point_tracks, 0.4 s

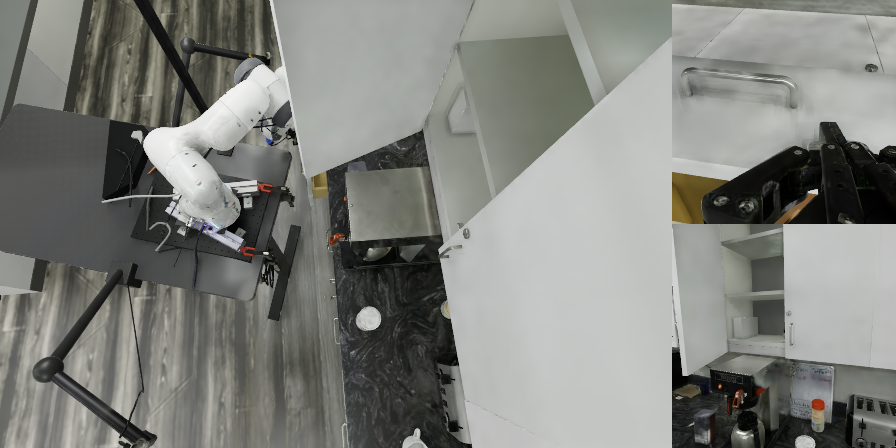R -164 -391 1705, 35 40 85, -9 -89 46, 0. Camera 1421, 0 -31 -95
0: (290.9, 127.9, 1.604)
1: (302.3, 145.1, 1.701)
2: (302.2, 141.9, 1.710)

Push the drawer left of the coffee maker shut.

0: (301.4, 128.7, 1.608)
1: (315.8, 144.0, 1.699)
2: (315.6, 140.7, 1.708)
